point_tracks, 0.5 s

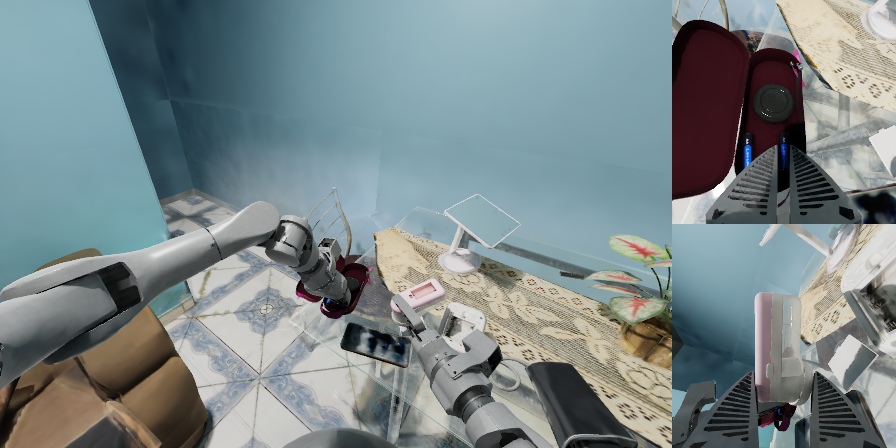R 161 211 647, -23 -29 93, 41 83 37, 74. L 22 223 779, 33 58 75, 90 5 -44, 12. Base. Camera 604, 1 -87 -50
0: (431.5, 348.3, 0.536)
1: (396.9, 297.8, 0.630)
2: (409.7, 326.0, 0.665)
10: (328.7, 284.4, 0.689)
11: (348.6, 302.6, 0.772)
12: (338.5, 300.6, 0.786)
base: (0.000, 0.000, 0.000)

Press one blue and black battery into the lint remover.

0: (431.5, 348.4, 0.536)
1: (399.3, 303.2, 0.636)
2: (407.4, 321.1, 0.658)
10: (328.5, 274.8, 0.671)
11: (346.8, 294.8, 0.754)
12: (340.4, 293.5, 0.763)
